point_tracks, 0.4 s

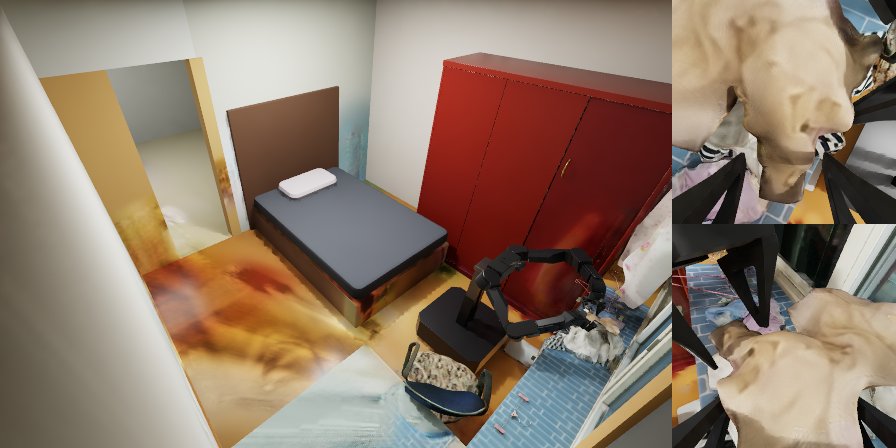R 1530 590 1986, 91 23 35, 22 44 -87, 84. L 1577 550 2031, -14 98 14, -92 -19 34, 60. Base. Camera 1852, 0 -79 -61
0: (575.8, 318.8, 1.944)
1: (581.1, 315.5, 2.031)
2: (596.5, 327.5, 1.941)
10: (595.6, 294.4, 2.014)
11: (583.1, 311.1, 2.044)
12: (598.4, 314.6, 2.017)
base: (0.000, 0.000, 0.000)

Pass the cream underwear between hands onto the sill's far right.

0: (574.8, 319.9, 1.934)
1: (584.0, 319.5, 2.000)
2: (592.9, 327.0, 1.945)
10: (597.2, 287.7, 2.020)
11: (586.4, 305.3, 2.042)
12: (601.3, 307.7, 2.021)
